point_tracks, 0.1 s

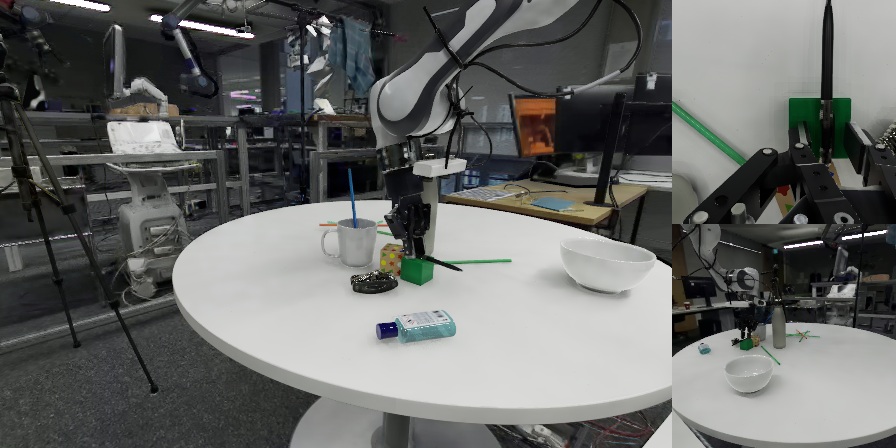R 163 55 731, 18 98 8, -71 18 -68, 32. Camera 305, 1 -97 -26
0: (405.2, 193.1, 0.722)
1: (421.9, 247.7, 0.749)
2: (407.7, 253.6, 0.713)

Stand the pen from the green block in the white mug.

0: (405.8, 192.6, 0.721)
1: (417.9, 249.1, 0.737)
2: (412.4, 251.4, 0.724)
